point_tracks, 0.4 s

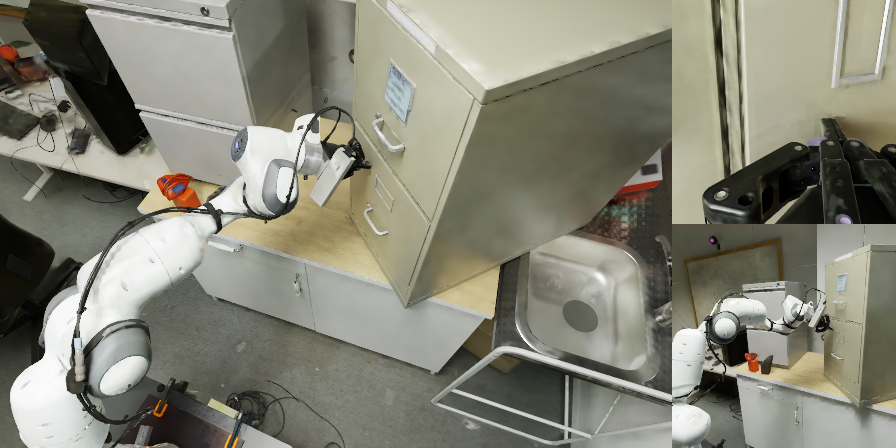R 74 -148 971, 76 1 64, -49 66 56, 0. Camera 1099, -1 -56 -83
0: (328.5, 158.9, 0.893)
1: (367.9, 161.7, 0.965)
2: (363.6, 167.8, 0.977)

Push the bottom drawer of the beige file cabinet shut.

0: (337.0, 154.7, 0.897)
1: (375.9, 156.9, 0.967)
2: (371.7, 163.0, 0.979)
